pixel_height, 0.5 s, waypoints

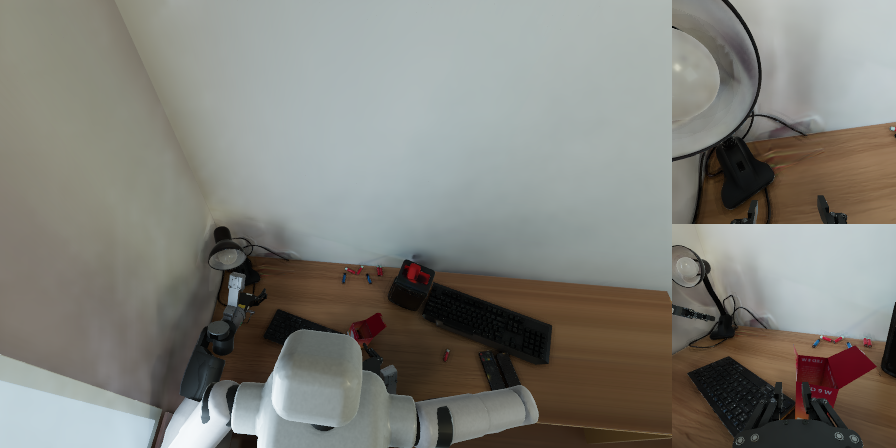R 117 1234 314, -41 13 90, 91 15 39, 22. L -258 1235 514, 17 58 80, 98 0 -21, 70. Camera 1362, 2 84 54, 100 -3 0

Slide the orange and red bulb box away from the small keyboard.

R368350082503502505548 L253290127500500500501
